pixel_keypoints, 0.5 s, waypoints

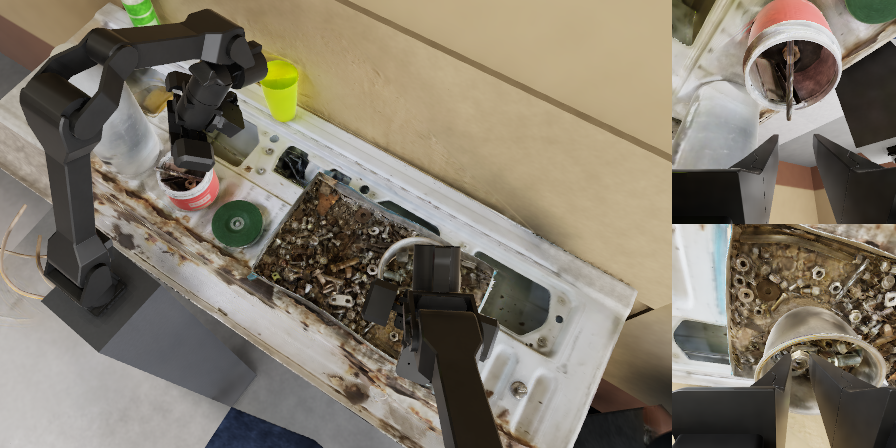R 141 139 791, 12 7 99, -94 -32 14, 11. L -284 -139 892, -55 48 69, 23 87 -43, 25. Camera 914, 0 -41 -91

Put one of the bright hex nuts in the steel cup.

R599562616600572598590564597 L365317500341400499339365501
